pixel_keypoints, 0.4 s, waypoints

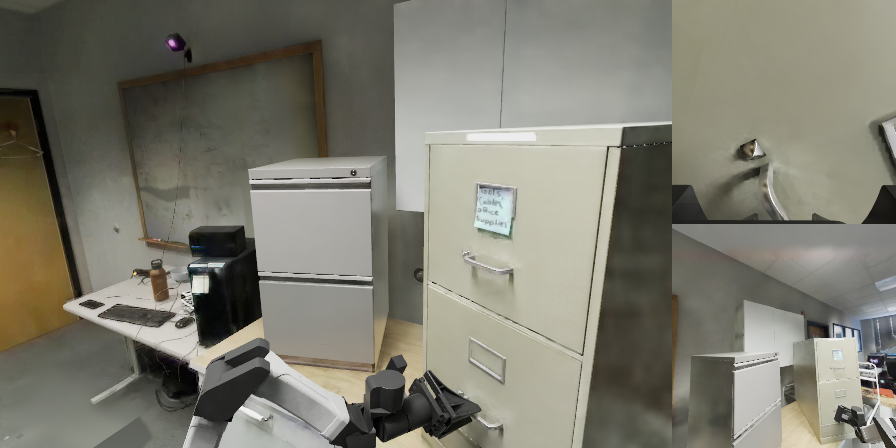R 270 382 759, 90 -11 43, 19 -77 -61, 43. Camera 779, -5 -97 -23

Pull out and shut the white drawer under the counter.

R554829486597809497612783481
